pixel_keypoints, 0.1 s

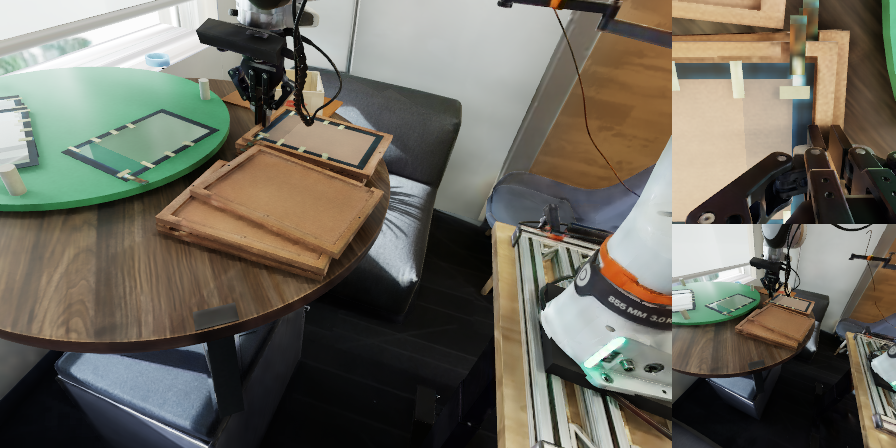R -142 -204 735, -13 75 64, -93 -32 19, 12. Camera 391, 12 -76 -65

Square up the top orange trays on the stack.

R422239491428338494419335491
